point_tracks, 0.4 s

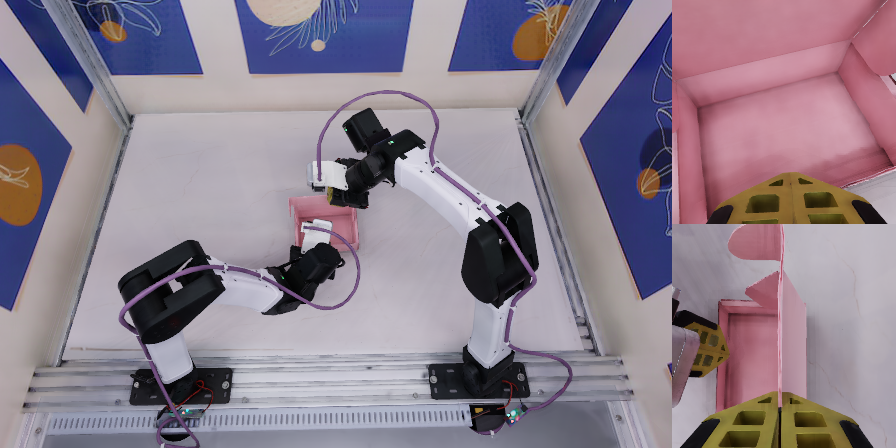R -9 -58 948, -54 32 78, -7 -94 33, 1. L -35 45 1024, 18 -46 87, 98 18 -11, 0. Camera 955, 0 -51 -86
0: (365.0, 175.1, 0.855)
1: (332.3, 201.9, 0.945)
2: (331.7, 192.9, 0.952)
10: (309.0, 271.8, 0.919)
11: (325.1, 244.0, 1.023)
12: (316.8, 242.4, 1.025)

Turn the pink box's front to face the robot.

0: (364.7, 169.9, 0.859)
1: (332.2, 198.0, 0.947)
2: (331.6, 189.6, 0.954)
10: (308.7, 272.0, 0.920)
11: (324.4, 244.4, 1.024)
12: (316.1, 242.8, 1.026)
